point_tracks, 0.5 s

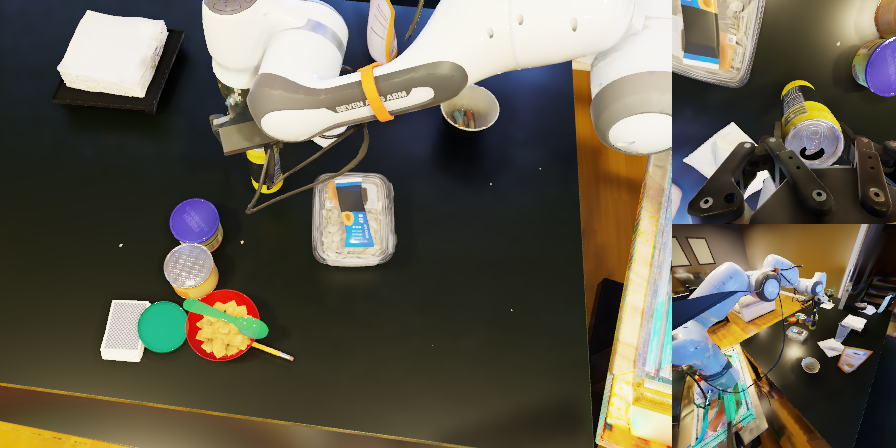R -126 -133 1010, -1 40 92, -96 24 -12, 58. Camera 1011, 1 -46 -89
0: (253.5, 103.5, 0.901)
1: (283.9, 140.1, 1.015)
2: (239.0, 150.5, 1.006)

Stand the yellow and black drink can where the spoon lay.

0: (283.4, 87.7, 0.839)
1: (313.3, 130.7, 0.951)
2: (264.6, 136.8, 0.946)
